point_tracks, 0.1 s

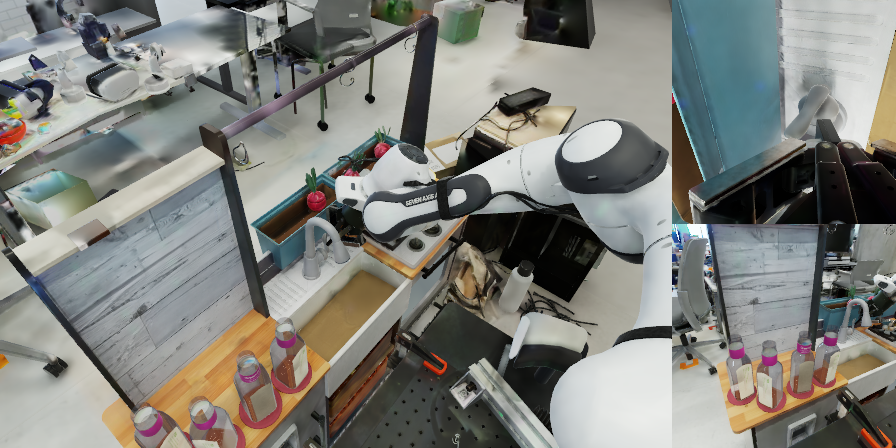R -11 44 1115, -49 55 68, 65 75 -13, 0. Camera 919, 0 -71 -71
0: (356.3, 214.7, 1.034)
1: (329.0, 238.2, 1.116)
2: (334.1, 244.2, 1.114)

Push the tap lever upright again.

0: (357.1, 214.5, 1.033)
1: (329.6, 237.9, 1.116)
2: (334.6, 243.9, 1.113)
